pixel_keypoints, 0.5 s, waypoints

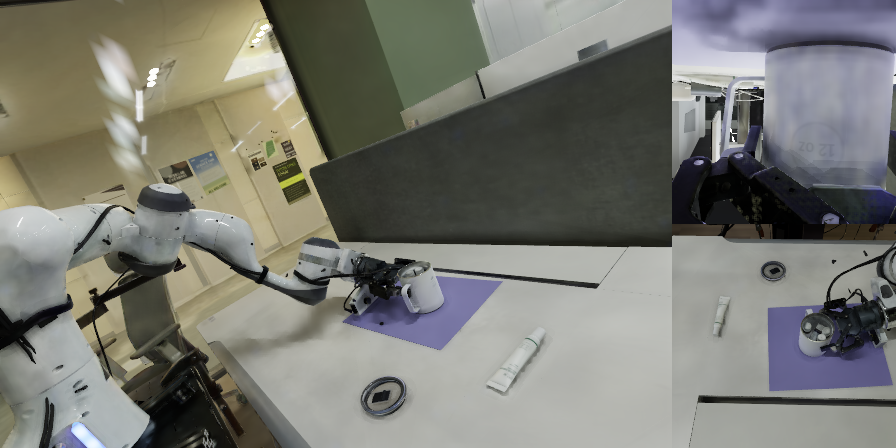R 204 144 822, 76 11 -64, 62 -41 67, 89. Camera 429, -39 -90 -19

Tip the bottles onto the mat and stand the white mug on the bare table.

R546573495578608499596575492
